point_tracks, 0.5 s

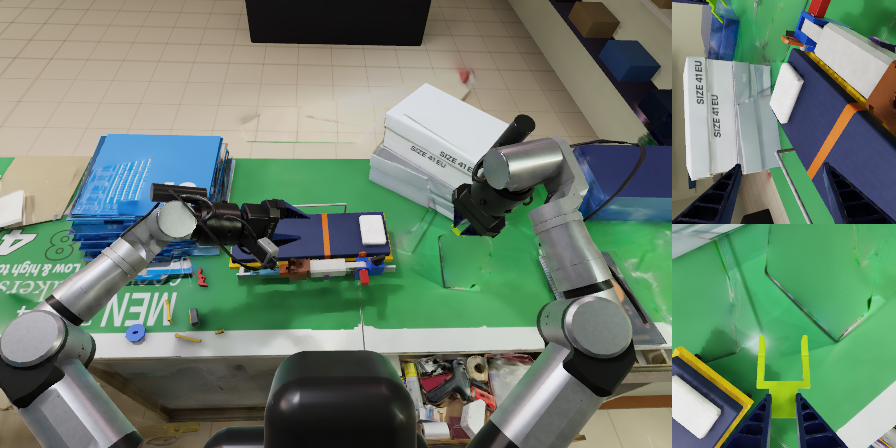R 282 11 883, -5 34 94, 62 75 -24, 19. L -77 9 874, 83 8 55, -39 78 49, 58. Camera 922, 4 -59 -81
0: (481.5, 208.5, 0.770)
1: (454.2, 222.3, 0.887)
2: (466.2, 235.1, 0.878)
10: (250.6, 223.8, 0.808)
11: (295.6, 241.0, 0.893)
12: (307.8, 214.1, 0.855)

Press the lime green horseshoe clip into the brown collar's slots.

0: (423.0, 201.9, 0.737)
1: (394.5, 226.2, 0.841)
2: (399.0, 234.1, 0.835)
10: (250.9, 224.0, 0.808)
11: (295.9, 241.3, 0.893)
12: (308.0, 214.8, 0.855)
